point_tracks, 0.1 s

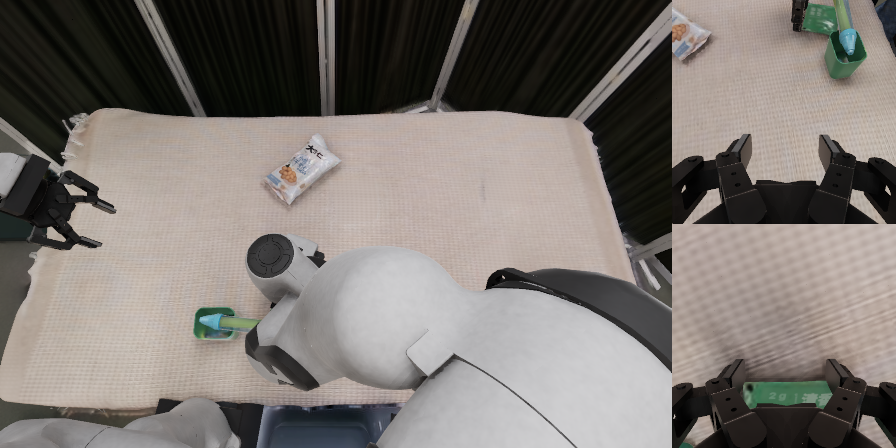R -92 165 837, 1 37 93, 93 34 -14, 72. L -443 3 706, 54 40 74, -17 91 -37, 60. Camera 848, 0 -38 -93
0: (288.2, 286.5, 0.726)
1: (276.2, 290.6, 0.844)
2: (313.9, 305.9, 0.830)
10: (26.9, 196.5, 0.617)
11: (91.3, 245.5, 0.691)
12: (108.6, 206.6, 0.721)

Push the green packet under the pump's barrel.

0: (288.5, 288.0, 0.724)
1: (276.4, 292.2, 0.841)
2: (314.3, 307.0, 0.829)
10: (26.8, 196.5, 0.617)
11: (91.2, 245.6, 0.691)
12: (108.5, 206.6, 0.721)
